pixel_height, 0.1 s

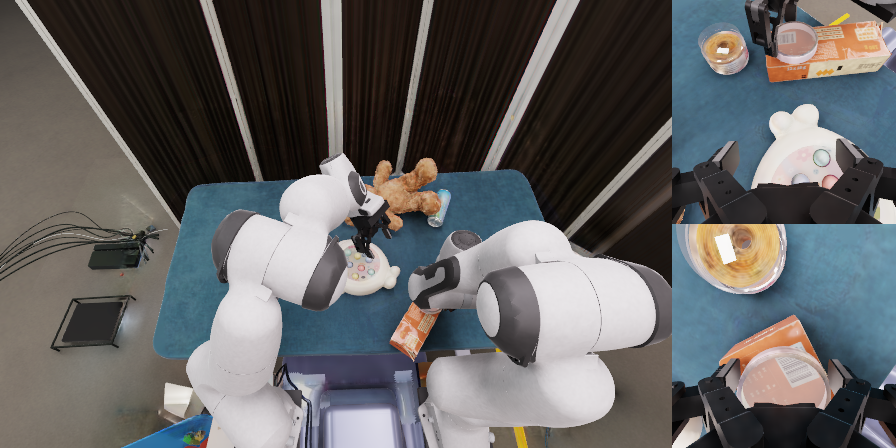R 285 1033 429, 0 100 0, 45 0 -89, 76. L 112 956 564, 44 82 -36, -63 0 -77, 85. Camera 1102, -2 83 56, 100 3 0

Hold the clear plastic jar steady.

R437295071500500500509 L380246146500500500501
